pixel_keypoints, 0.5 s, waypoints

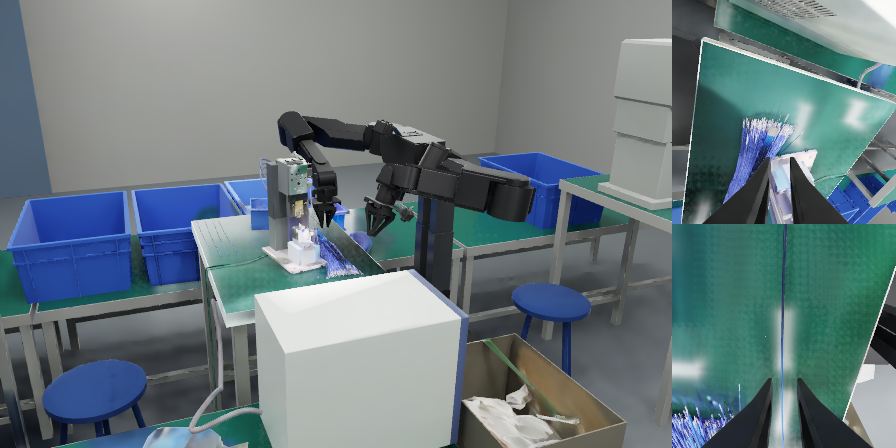R -40 1 2092, -1 94 33, 93 -12 35, 19. L 102 23 1653, -35 92 19, -70 -12 -71, 15. Camera 739, 0 -94 -34

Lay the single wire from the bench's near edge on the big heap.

R489456501482505501495504502 L552453500531511498541513502
